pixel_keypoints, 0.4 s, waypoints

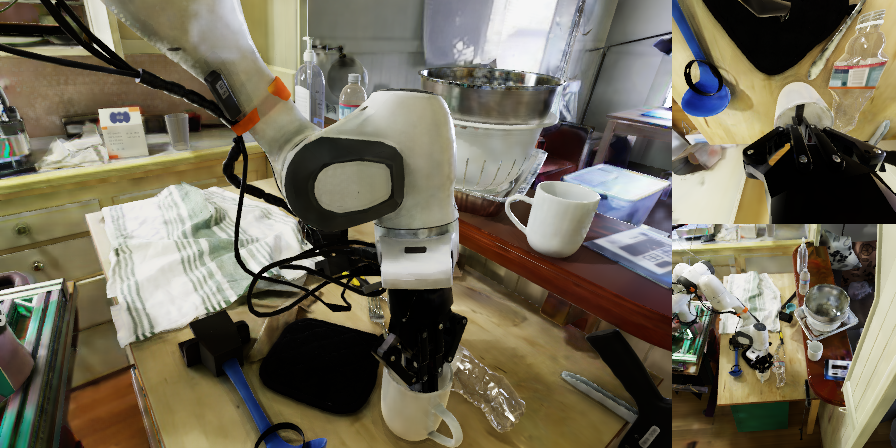R 107 202 476, 10 96 26, 83 -22 51, 13. Camera 467, 4 -89 -46

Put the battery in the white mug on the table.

R582585488572736481602711497
